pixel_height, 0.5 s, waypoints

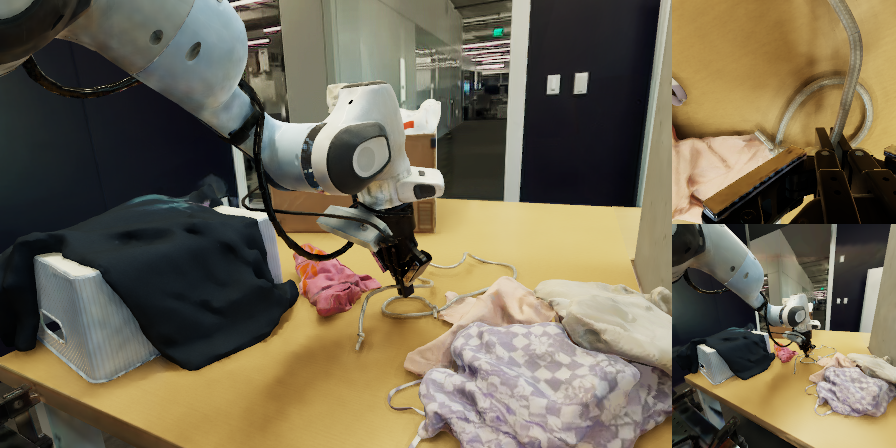R 99 313 674, 17 97 15, -57 -3 82, 7. Camera 359, -2 27 96, 100 6 0

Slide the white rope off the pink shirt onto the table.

R410294033498492496493
